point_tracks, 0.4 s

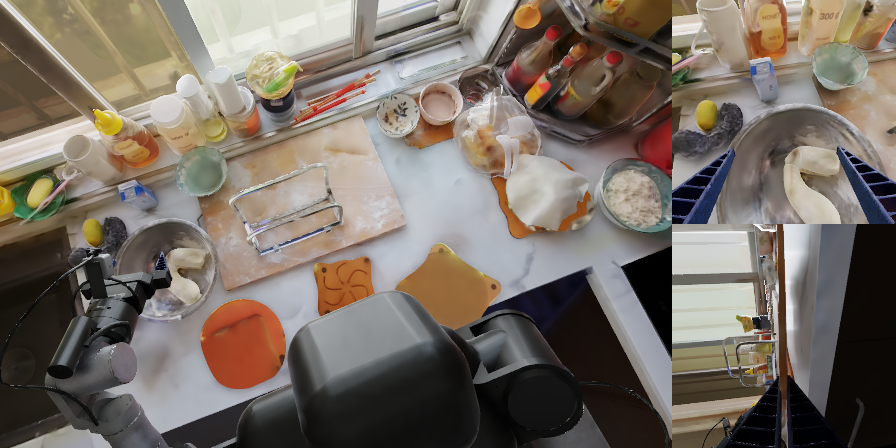R 280 279 984, -39 -85 34, 5 35 93, 7. L -424 76 910, -10 -62 78, 99 -15 1, 103. Camera 1065, 0 -24 -97
0: (483.4, 396.2, 0.943)
1: (458.2, 344.1, 0.972)
2: (455.7, 345.1, 0.997)
10: (121.3, 302.5, 0.817)
11: (166.0, 255.1, 0.911)
12: (108.6, 263.8, 0.909)

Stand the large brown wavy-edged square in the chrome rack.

0: (481.6, 390.7, 0.941)
1: (456.5, 338.7, 0.974)
2: (454.6, 339.6, 0.993)
